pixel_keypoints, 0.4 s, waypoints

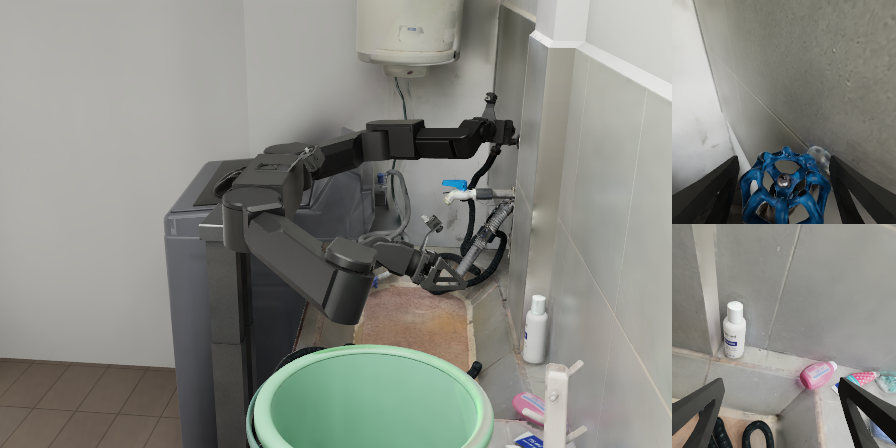R 247 114 1469, 93 37 0, -3 8 -100, 90. L 490 -278 2144, 63 -11 77, 77 18 -61, 70. Base. Camera 834, 0 -94 -34

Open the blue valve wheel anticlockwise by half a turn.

R566552499617578502626591498 L646362497682363495649358500
